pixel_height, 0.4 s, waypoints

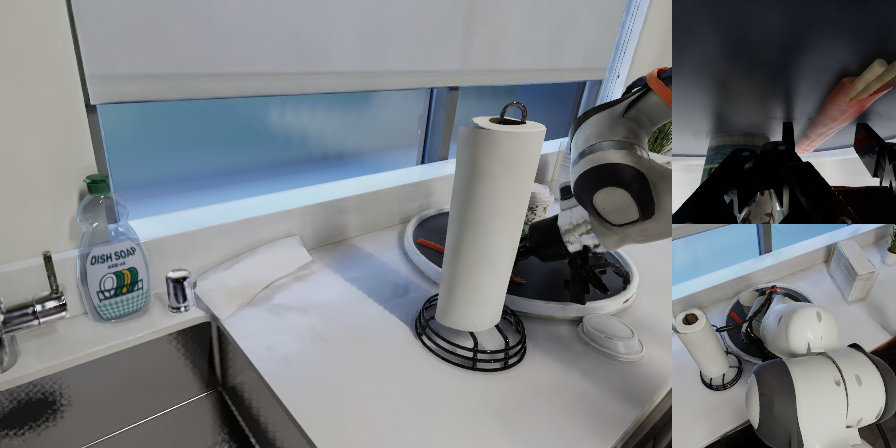R 299 383 723, -60 60 53, -67 -1 -74, 46. Camera 416, 2 41 91, 100 -5 0

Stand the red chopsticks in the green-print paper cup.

R482259034500500500501
